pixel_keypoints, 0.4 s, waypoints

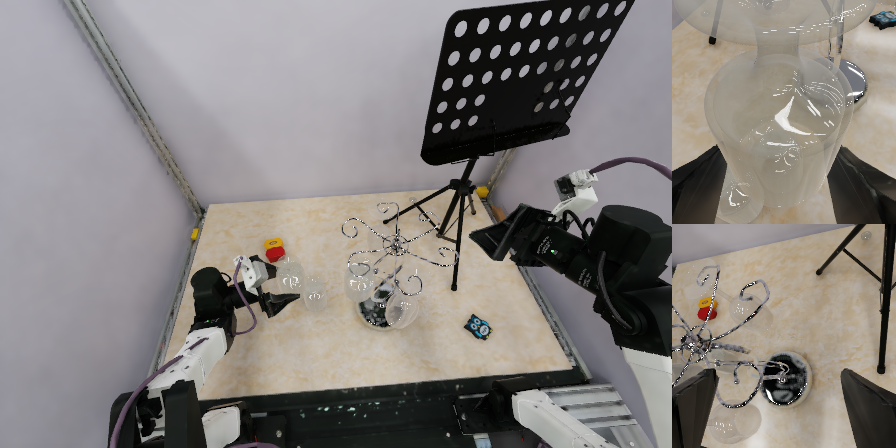R 304 21 550, -33 -47 82, 90 10 43, 86. L -114 150 724, 91 -29 28, 40 74 -54, 69. Camera 845, -2 -64 -77

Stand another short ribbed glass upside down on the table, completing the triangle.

R716574500 L405657575453636606440606586
